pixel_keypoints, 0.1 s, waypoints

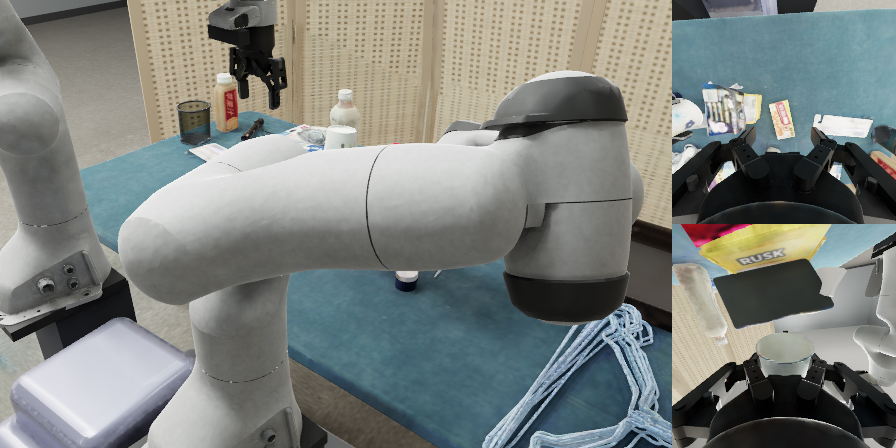R -1 -130 1113, -71 -48 51, -67 25 -70, 65. L -158 -253 1211, -2 86 51, -74 -35 57, 85. Camera 653, 1 -86 -52

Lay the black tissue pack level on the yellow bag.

R531429522499378515470394523 L421227500407306502443325499
